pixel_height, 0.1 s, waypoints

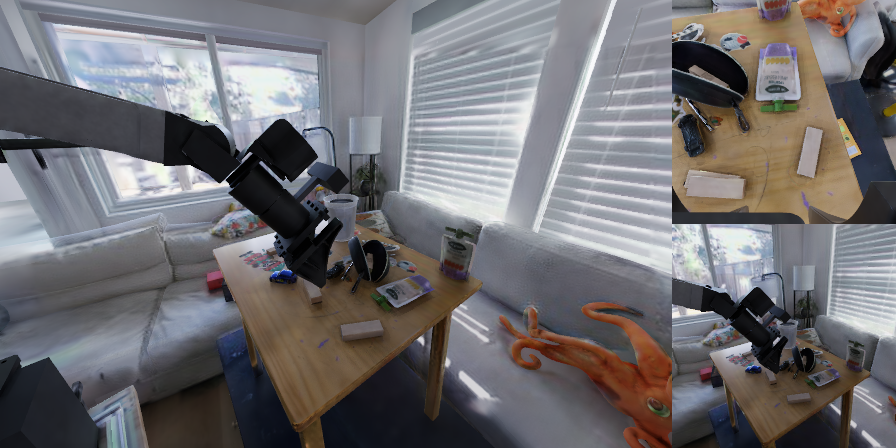R -45 233 342, 58 78 24, 40 -1 -92, 52. Camera 355, -1 38 93, 100 3 0

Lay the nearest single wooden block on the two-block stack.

R337305068496513514501
